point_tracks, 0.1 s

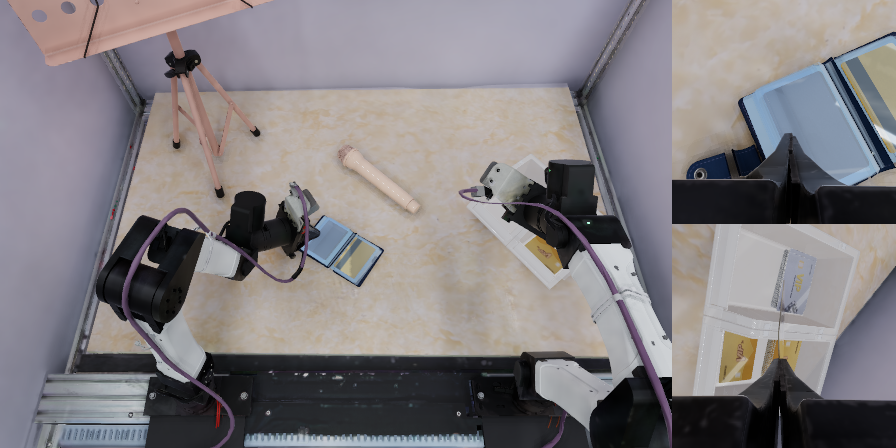R 371 -25 906, -3 -24 97, 51 -84 -19, 1. L -46 17 1056, 79 -22 57, 52 74 -44, 0. Camera 962, -3 -48 -87
0: (565.7, 226.2, 0.790)
1: (531.0, 215.1, 0.908)
2: (537.4, 205.8, 0.904)
10: (266.8, 245.1, 0.987)
11: (317.2, 235.3, 1.051)
12: (312.6, 228.5, 1.060)

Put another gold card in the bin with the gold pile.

0: (583.9, 225.2, 0.782)
1: (548.3, 220.6, 0.902)
2: (555.3, 212.1, 0.900)
10: (266.0, 245.1, 0.989)
11: (316.0, 235.6, 1.054)
12: (311.4, 228.8, 1.063)
